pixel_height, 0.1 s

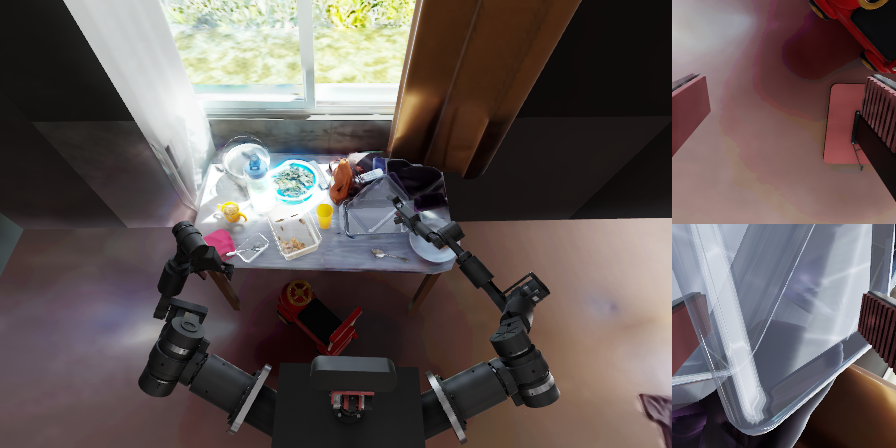R 275 1302 922, -31 49 81, -45 -83 32, 83. L -417 1231 530, 1 100 2, 100 -1 -2, 86. Camera 1381, 1 85 53, 100 -2 0

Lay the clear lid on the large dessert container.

R393206083513498500493 L218278151
